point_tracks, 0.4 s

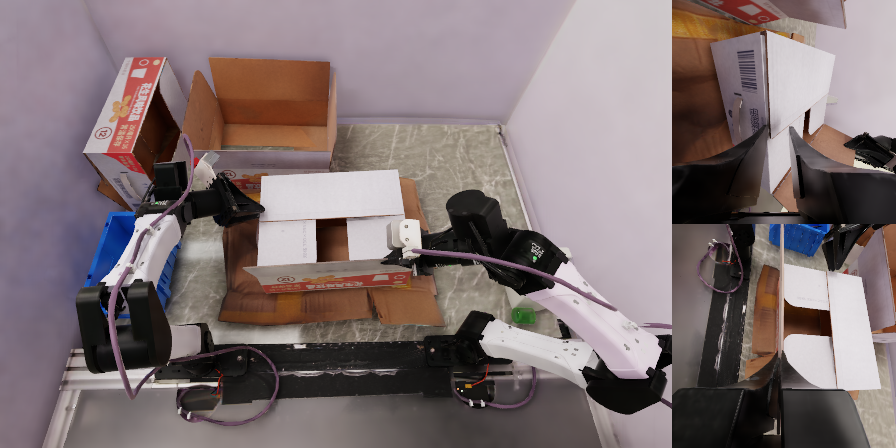R 91 68 725, -89 16 42, -6 -97 25, 2. L -184 -34 888, 72 -19 66, 55 -42 -72, 30. Camera 943, 4 -50 -86
0: (451.1, 252.0, 0.675)
1: (385.7, 266.3, 0.722)
2: (384.7, 254.7, 0.728)
10: (205.0, 218.6, 0.808)
11: (259.5, 204.1, 0.870)
12: (250.7, 213.8, 0.906)

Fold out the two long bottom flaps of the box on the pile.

0: (451.1, 252.1, 0.675)
1: (385.7, 265.9, 0.723)
2: (384.8, 255.2, 0.728)
10: (210.9, 220.3, 0.818)
11: (264.4, 206.0, 0.879)
12: (255.5, 215.6, 0.915)
